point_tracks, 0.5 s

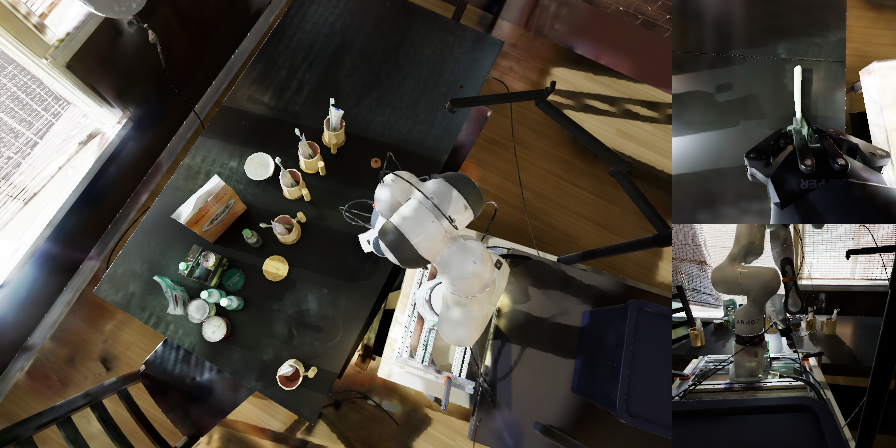R 196 13 1355, 17 -14 98, 91 40 -10, 12. Camera 1337, 0 -24 -97
0: (385.9, 232.4, 1.237)
1: (383.0, 225.7, 1.356)
2: (390.6, 229.0, 1.353)

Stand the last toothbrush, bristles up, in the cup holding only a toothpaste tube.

0: (379.0, 235.3, 1.175)
1: (378.1, 227.8, 1.292)
2: (383.0, 230.2, 1.291)
